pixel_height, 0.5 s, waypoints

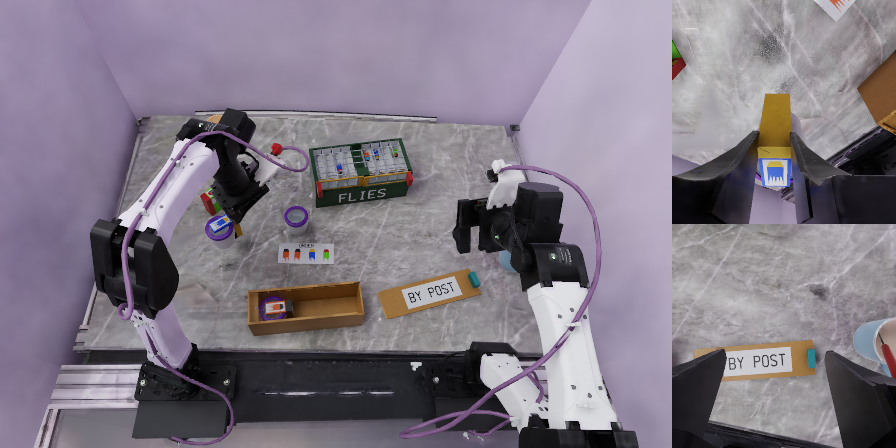R 300 726 419, -15 64 75, 98 0 19, 84. L -200 788 484, 13 99 10, 60 0 -80, 26. Camera 965, 2 86 51, 100 -2 0

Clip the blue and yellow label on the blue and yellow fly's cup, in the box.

R477229240 L270268209500540500474
